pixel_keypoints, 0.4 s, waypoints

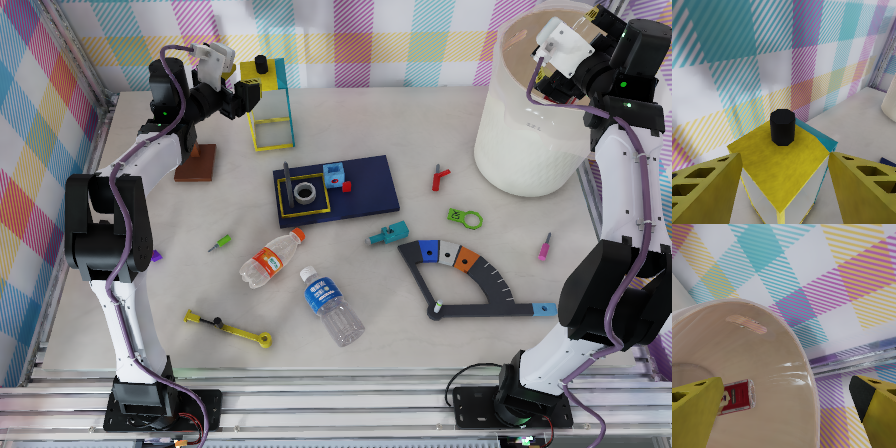R 383 -295 840, -9 -68 73, 49 -67 -56, 92. L -182 -292 1002, 59 -59 55, 80 51 -32, 62. Camera 948, -1 -50 -87

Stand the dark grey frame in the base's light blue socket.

R782327421715324438768227439 L364321500425294499393266501
